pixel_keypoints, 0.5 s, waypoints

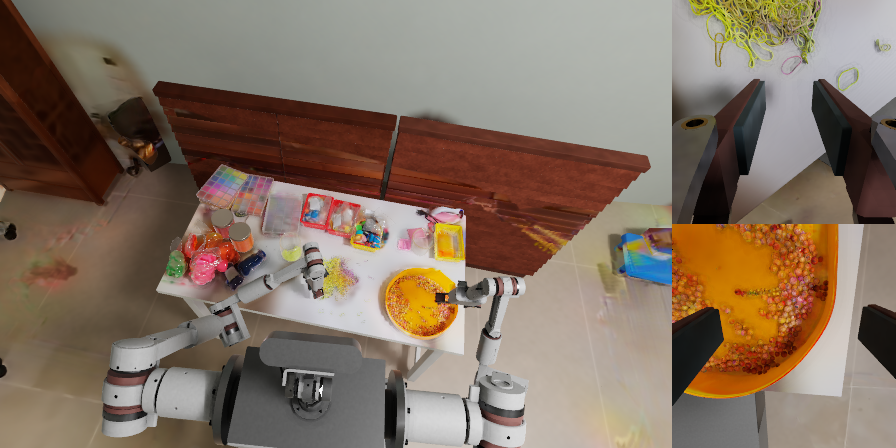R 385 264 1265, -2 33 94, 99 12 -3, 78. L -79 240 1349, -3 54 84, 51 73 -45, 30. Camera 1333, 3 -54 -84

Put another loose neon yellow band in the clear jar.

L484601491489631490480611493
